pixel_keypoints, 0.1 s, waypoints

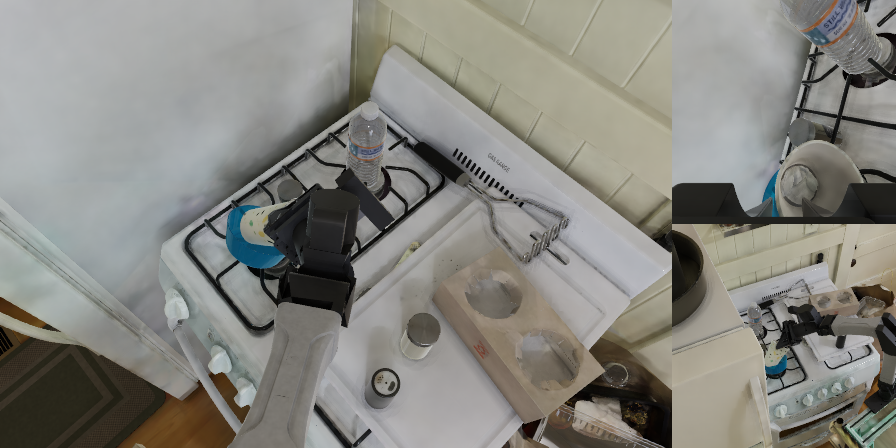R -86 -1 753, -24 -48 84, 61 60 52, 29. Camera 815, 1 -47 -88

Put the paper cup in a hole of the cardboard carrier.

R455548505432464500455496503
